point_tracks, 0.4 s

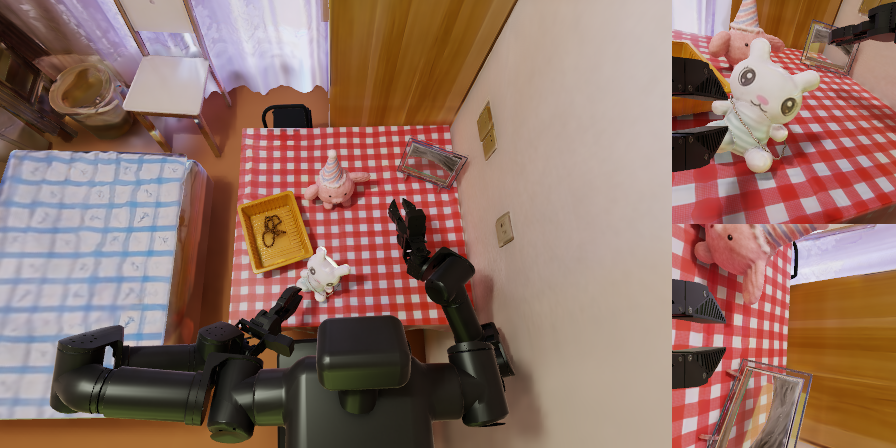R 204 -64 1155, -11 -65 75, 99 -12 5, 25. L -121 215 1102, 48 -49 72, 1 83 56, 27. Camera 1221, 0 -34 -94
0: (409.2, 228.6, 1.064)
1: (392.3, 205.0, 1.154)
2: (406.2, 203.4, 1.156)
10: (272.9, 320.6, 1.015)
11: (297.2, 299.3, 1.115)
12: (296.1, 288.2, 1.089)

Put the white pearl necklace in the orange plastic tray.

0: (409.2, 228.6, 1.064)
1: (392.0, 205.1, 1.154)
2: (406.5, 203.3, 1.156)
10: (295.6, 332.3, 1.031)
11: (314.6, 307.7, 1.133)
12: (315.1, 297.8, 1.103)
